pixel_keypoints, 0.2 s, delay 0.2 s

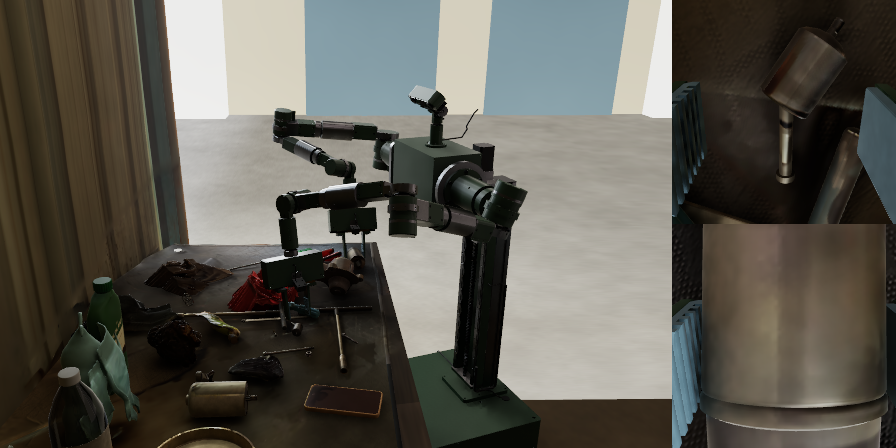R 61 100 2008, 7 99 -8, -98 5 -17, 52. L -99 228 1600, 10 98 16, -89 16 -42, 50. Camera 818, 0 -94 -34

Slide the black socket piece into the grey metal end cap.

R516491500526545499511547501 L455566507454634512466630503
